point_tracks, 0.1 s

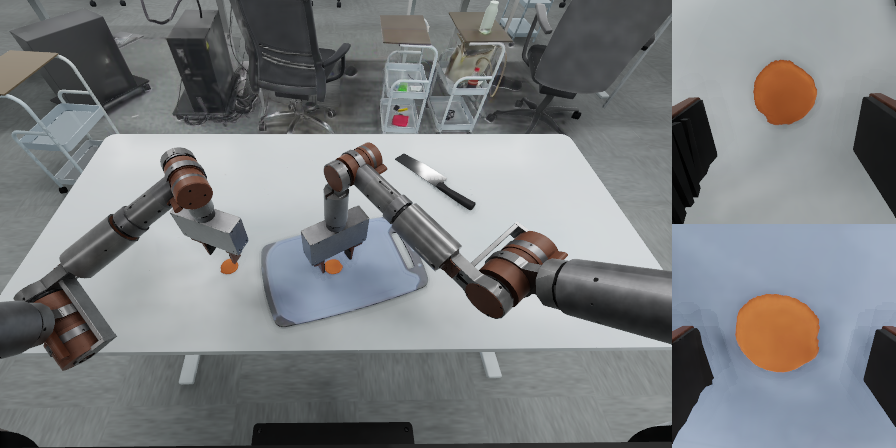R -2 88 791, -1 61 79, 87 -39 31, 69. L -271 69 771, -1 60 80, 93 30 -21, 59. Base. Head 0 53. Camera 721, 1 -60 -80
0: (335.6, 231.0, 0.695)
1: (319.2, 267.4, 0.777)
2: (350.3, 252.2, 0.805)
10: (208.5, 222.1, 0.676)
11: (237.9, 257.7, 0.763)
12: (209.8, 247.2, 0.780)
base: (0.000, 0.000, 0.000)
head: (0.000, 0.924)

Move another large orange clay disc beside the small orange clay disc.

0: (332.1, 233.2, 0.698)
1: (316.0, 269.3, 0.780)
2: (346.9, 254.2, 0.807)
10: (208.6, 222.2, 0.675)
11: (238.0, 257.8, 0.763)
12: (209.7, 247.2, 0.780)
base: (0.000, 0.000, 0.001)
head: (0.000, 0.921)
